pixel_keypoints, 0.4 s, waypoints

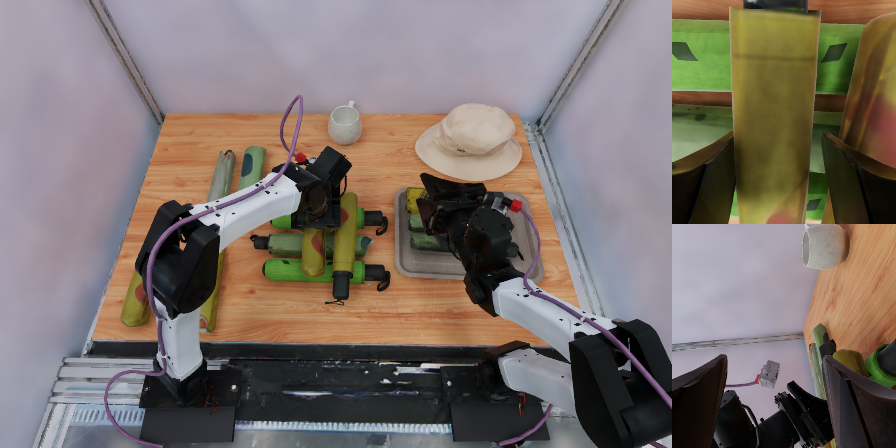R 189 -70 803, -18 -77 61, 5 61 79, 70. L -44 2 907, 2 10 99, 100 -2 -2, 58. Camera 859, -2 -51 -86

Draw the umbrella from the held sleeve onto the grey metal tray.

R610518500593426497587472503 L476495505489504504471504504
